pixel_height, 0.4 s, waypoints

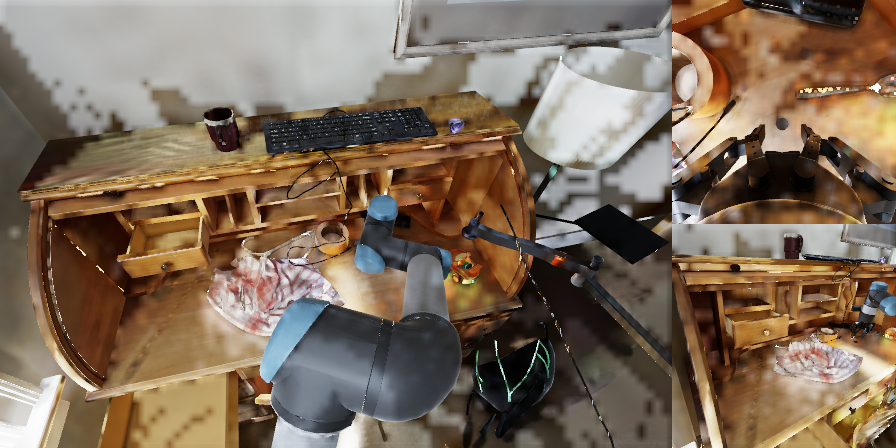R 124 842 613, 2 98 17, 99 0 -13, 56. Camera 1054, 0 74 67, 100 1 0

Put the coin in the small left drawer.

R374257203500500500501
